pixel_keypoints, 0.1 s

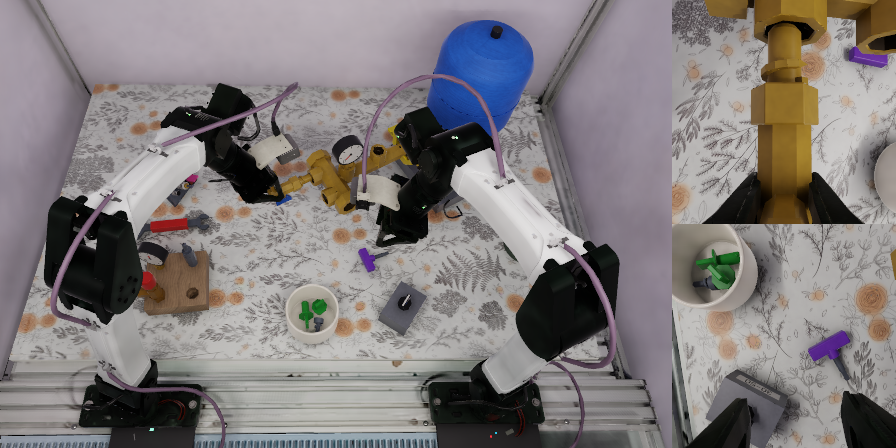R 82 11 874, -44 49 75, 9 -81 58, 42. L -113 -61 942, 50 34 80, 50 64 -59, 22. Camera 956, 4 -49 -87

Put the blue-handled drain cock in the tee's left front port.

R586454500546534498547486502 L400409502444457508439449495
